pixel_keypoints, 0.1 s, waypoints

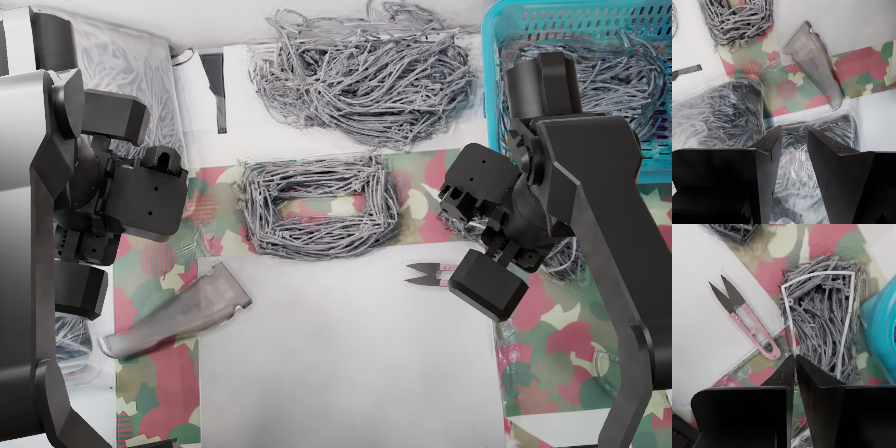R 177 18 856, 0 27 96, 57 -79 22, 0. L -204 2 777, 0 28 96, -17 95 -27, 21. Camera 883, 0 -25 -97

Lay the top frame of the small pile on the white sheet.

R702474479669537483678517482 L235438500268538499280466501
